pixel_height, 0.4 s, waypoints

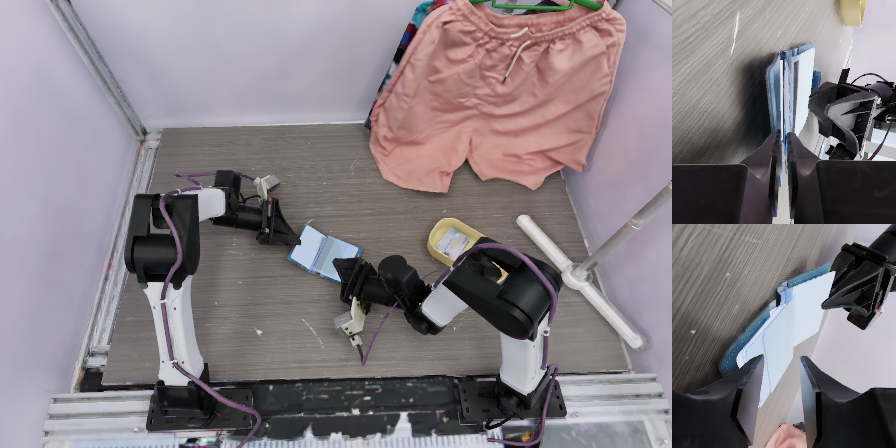R -5 872 378, -85 42 33, -39 -91 15, 31. L -109 871 454, 93 38 3, 38 -91 -14, 5. Camera 904, -1 87 49, 100 1 0

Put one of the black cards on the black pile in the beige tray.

R337268034499500499499 L296240034499500500495
